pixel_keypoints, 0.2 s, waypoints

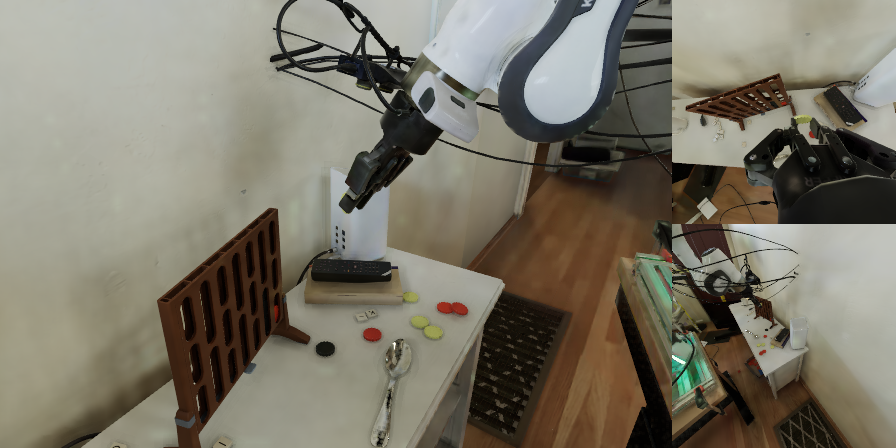R 27 -32 639, -52 70 48, 52 -18 83, 30. Camera 507, 0 -91 -42

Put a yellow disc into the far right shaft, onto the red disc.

R533359462478457488484452451
